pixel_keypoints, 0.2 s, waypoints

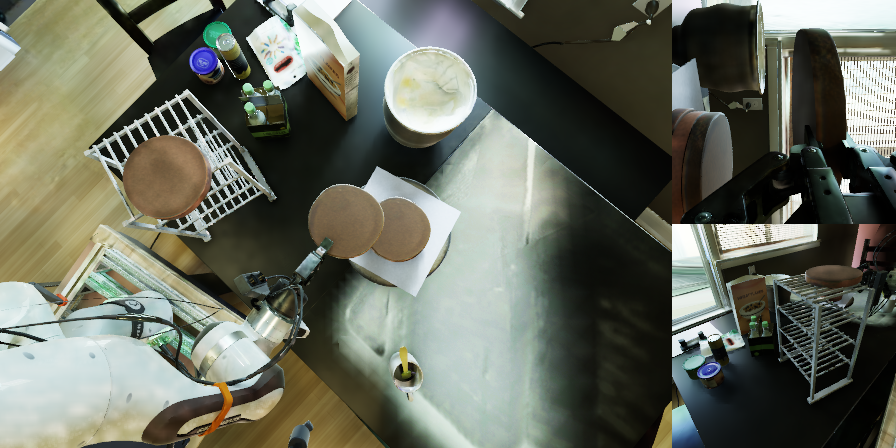R -19 43 679, 59 -80 6, -5 -11 -99, 17. Camera 968, -4 -11 -99

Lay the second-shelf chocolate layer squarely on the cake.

R478591525514529531514528523
